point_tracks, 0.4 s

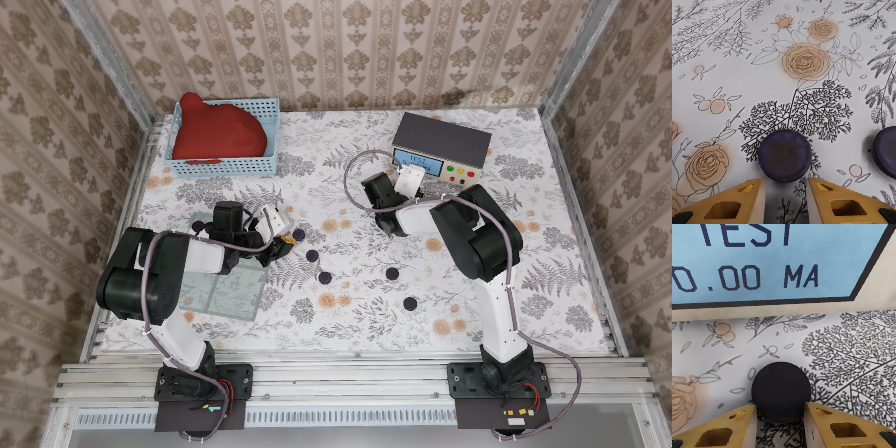R 193 -79 1108, 42 -37 83, 89 35 -29, 22. L -116 34 1047, 70 -11 70, 53 74 -41, 21. Camera 944, -4 -49 -87
0: (396.8, 209.5, 1.008)
1: (403.3, 190.8, 1.114)
2: (418.7, 196.2, 1.101)
10: (246.5, 245.0, 0.963)
11: (292.4, 244.3, 1.039)
12: (284.3, 231.6, 1.056)

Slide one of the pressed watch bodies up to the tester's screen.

0: (396.8, 206.7, 1.010)
1: (400.5, 188.6, 1.117)
2: (416.0, 193.7, 1.107)
10: (246.3, 247.6, 0.966)
11: (291.6, 248.1, 1.044)
12: (283.1, 235.5, 1.062)
